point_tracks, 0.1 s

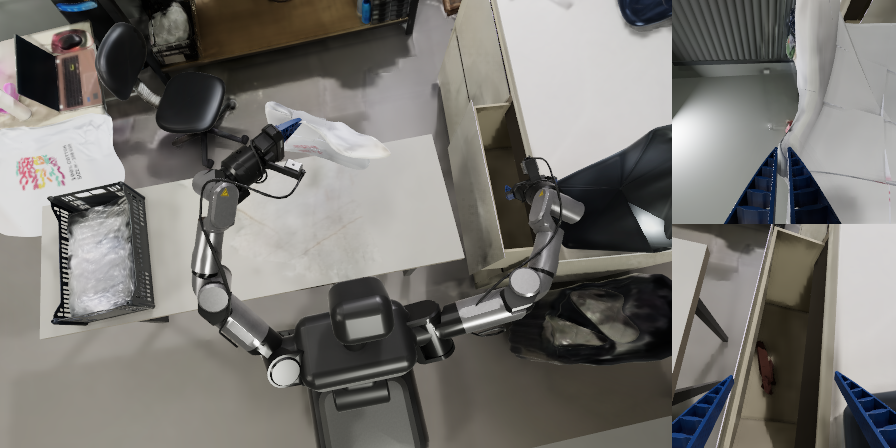R 649 -143 1415, 7 -34 94, 93 -33 -18, 100. L -103 -265 1067, 69 -65 33, -8 38 92, 9. Camera 1570, -4 -27 -96
0: (536.4, 191.9, 1.302)
1: (505.4, 188.6, 1.426)
2: (540.3, 176.7, 1.404)
10: (262.6, 149.7, 1.028)
11: (296.8, 126.2, 1.081)
12: (296.7, 119.4, 1.054)

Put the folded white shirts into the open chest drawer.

0: (536.4, 191.9, 1.302)
1: (505.3, 188.7, 1.426)
2: (540.5, 176.6, 1.404)
10: (264.0, 150.4, 1.031)
11: (298.6, 126.4, 1.080)
12: (298.5, 121.7, 1.061)
